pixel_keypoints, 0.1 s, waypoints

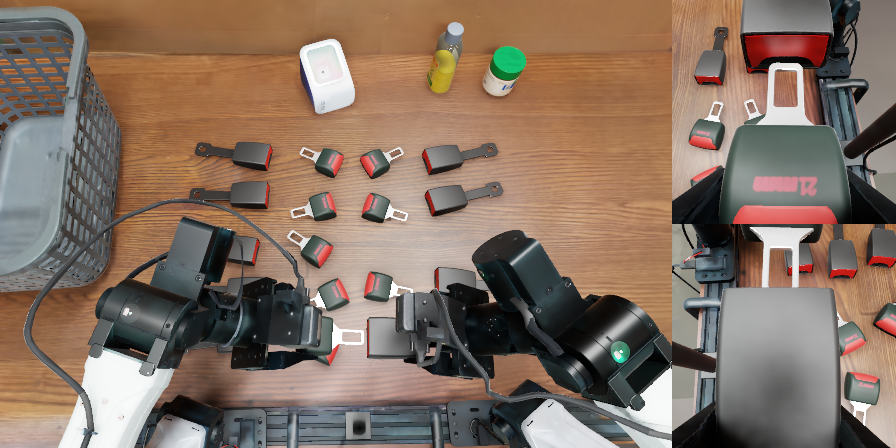R 100 146 617, -64 25 72, 5 -93 37, 48. L -35 142 620, 77 28 58, -5 93 -37, 51. Camera 888, 1 -35 -94

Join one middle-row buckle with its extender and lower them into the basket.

R656666497574715495574656490 L396654495478709498481650488
